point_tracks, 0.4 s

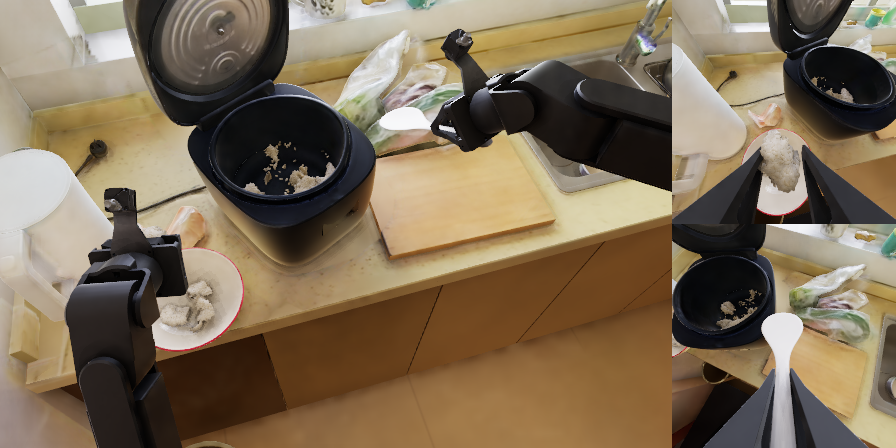R 152 -141 692, -44 2 90, 77 -51 39, 16. L -234 26 645, -4 -36 93, 100 -7 2, 41. Camera 773, 0 -56 -83
0: (505.1, 105.7, 0.585)
1: (433.4, 131.0, 0.685)
2: (450.4, 120.2, 0.699)
10: (128.7, 287.0, 0.533)
11: (183.5, 241.7, 0.645)
12: (137.8, 245.1, 0.644)

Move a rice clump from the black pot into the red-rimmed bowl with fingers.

0: (505.0, 105.8, 0.585)
1: (437.0, 128.7, 0.688)
2: (446.5, 122.6, 0.696)
10: (111.7, 312.1, 0.523)
11: (163.7, 260.1, 0.636)
12: (117.2, 265.5, 0.631)
